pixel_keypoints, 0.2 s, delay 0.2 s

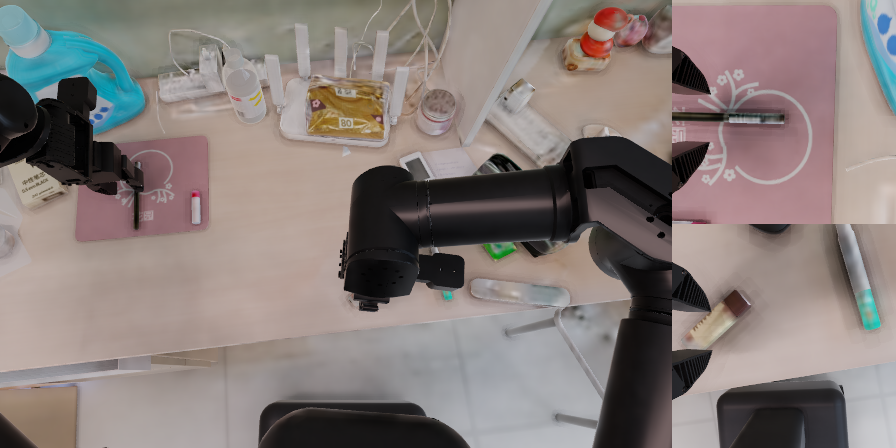R 56 119 802, 0 32 95, -8 94 -32, 32. L -404 -72 860, -1 24 97, 99 -11 3, 40. Camera 849, -1 -32 -95

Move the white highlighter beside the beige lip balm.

R538571503542576501523611504 L259410500309442500275447500
